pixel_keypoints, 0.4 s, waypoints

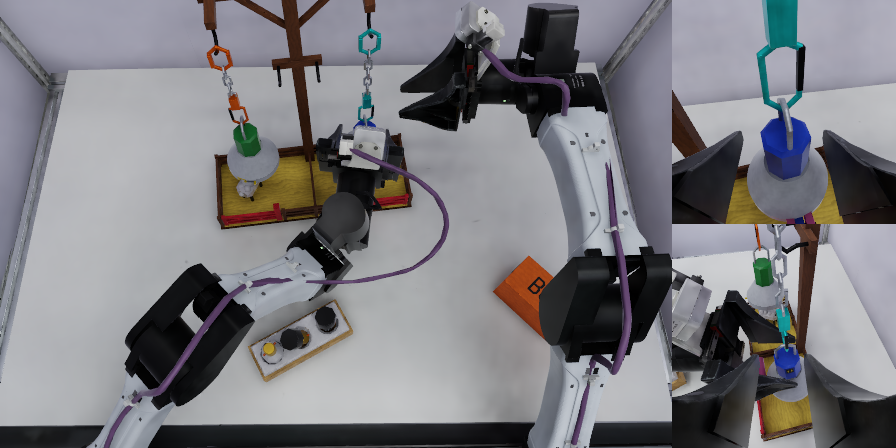R 104 -178 744, -99 -5 15, 10 -92 39, 41. L 44 -147 848, 13 -96 24, 99 12 -6, 72. Camera 899, -2 -37 -93

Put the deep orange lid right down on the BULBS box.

R677336495586358511593302521 L514524476554421480494410479
